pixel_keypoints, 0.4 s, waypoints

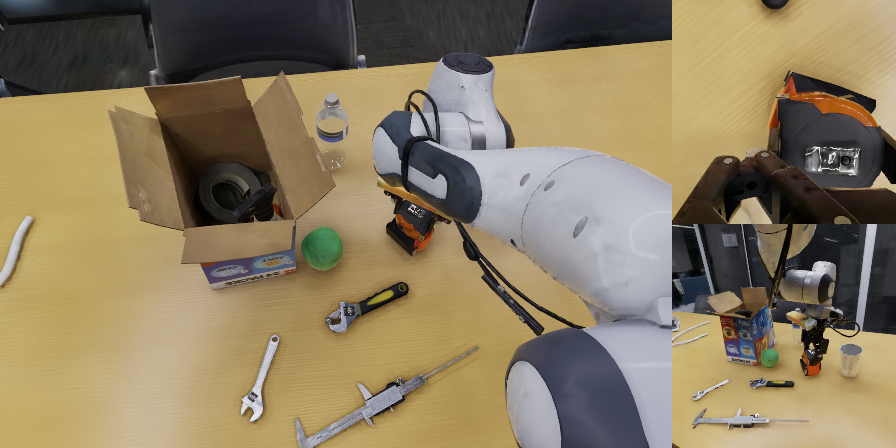R 150 -11 905, -8 60 79, -87 -44 25, 70. Camera 866, 0 -46 -89

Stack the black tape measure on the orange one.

R591429502588500509565482498
